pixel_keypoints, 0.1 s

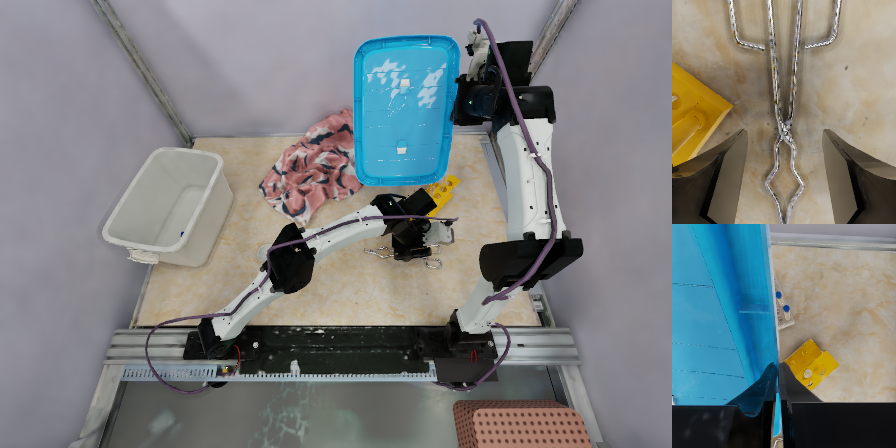R 282 -257 714, -6 -42 91, 100 -6 4, 2. L 211 75 889, 53 43 73, -9 88 -46, 55. Camera 859, -3 -48 -87

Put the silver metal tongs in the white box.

R643346500615338500622338499 L553518532567563527567526533
